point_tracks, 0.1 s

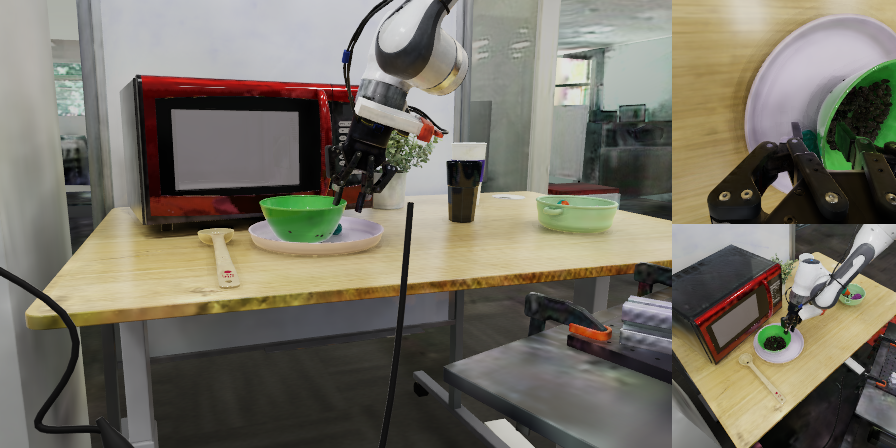R 22 -38 941, -29 95 10, -93 -25 -27, 39. Camera 219, 0 -98 -20
0: (367.6, 139.8, 0.929)
1: (363.0, 207.5, 0.949)
2: (333.1, 198.9, 0.933)

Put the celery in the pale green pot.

0: (362.2, 144.7, 0.934)
1: (347.1, 208.9, 0.951)
2: (337.0, 205.9, 0.946)
